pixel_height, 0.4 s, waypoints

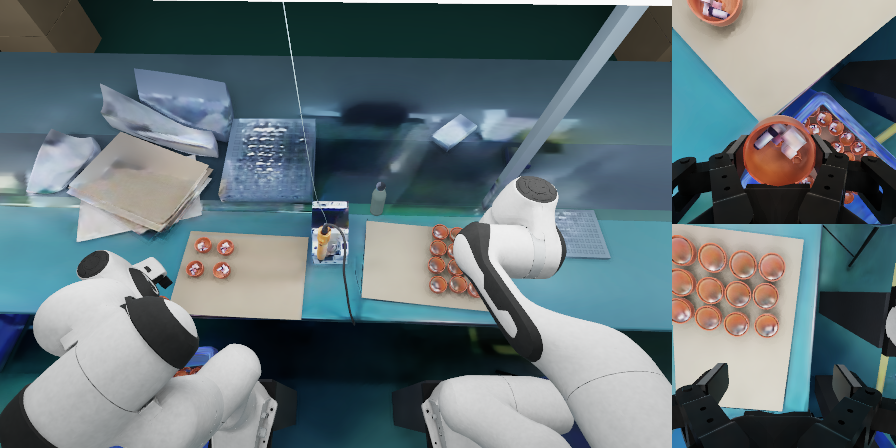R 342 837 335, -2 100 -2, -1 -2 -100, 85. L -526 1023 275, -1 100 -1, 73 0 -68, 51. Camera 1141, 0 88 47, 100 0 0

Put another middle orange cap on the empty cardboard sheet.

L193296109501499500460
